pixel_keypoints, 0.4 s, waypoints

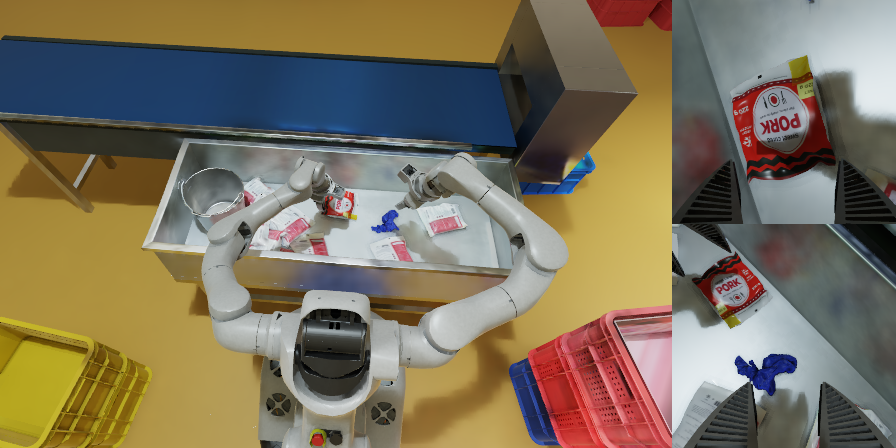R 249 -85 1296, -12 11 99, 74 -65 16, 65. L -32 -104 1465, 14 19 97, -39 91 -13, 99. Camera 1285, 1 -53 -85

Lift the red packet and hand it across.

R580455500559477499578452500 L486460533484493530499452529
